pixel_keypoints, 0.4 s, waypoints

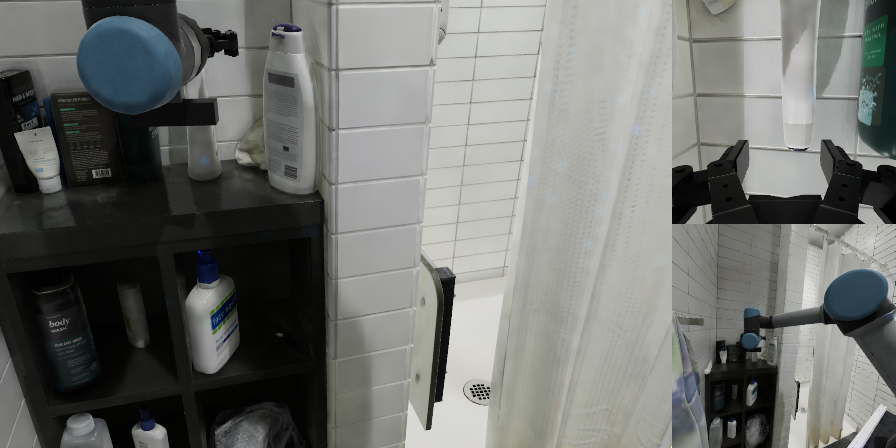R -188 -240 691, -7 -40 91, -100 3 -6, 54. Camera 585, 0 -90 -44

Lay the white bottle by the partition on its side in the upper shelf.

R319248426417230395351224450
